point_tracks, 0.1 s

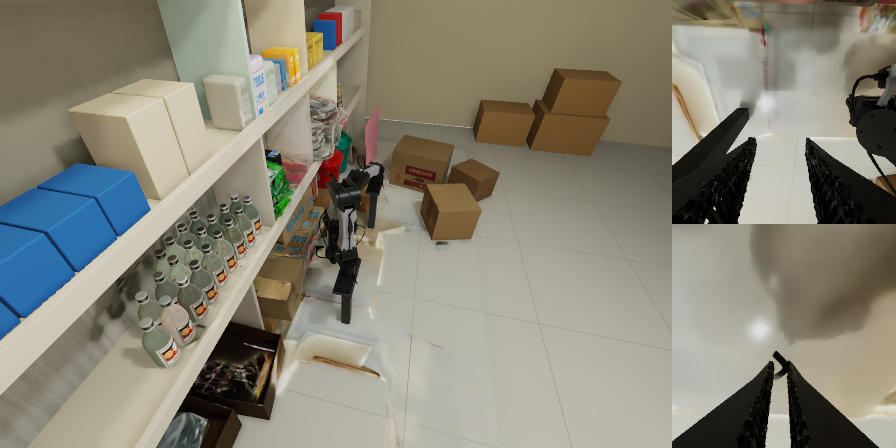R 63 199 1821, -1 79 61, 25 -59 77, 17. L -6 165 1538, 0 77 64, 24 -62 75, 53. Camera 1370, 0 -77 -64
0: (347.9, 243.0, 1.747)
1: (346.4, 261.2, 1.807)
2: (347.9, 256.8, 1.835)
10: (334.7, 239.8, 1.461)
11: (336.7, 253.1, 1.565)
12: (333.0, 263.7, 1.510)

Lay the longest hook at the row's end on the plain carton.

0: (348.8, 229.9, 1.762)
1: (347.7, 247.3, 1.829)
2: (348.5, 245.0, 1.844)
10: (334.7, 239.9, 1.461)
11: (336.7, 253.1, 1.565)
12: (333.0, 263.8, 1.510)
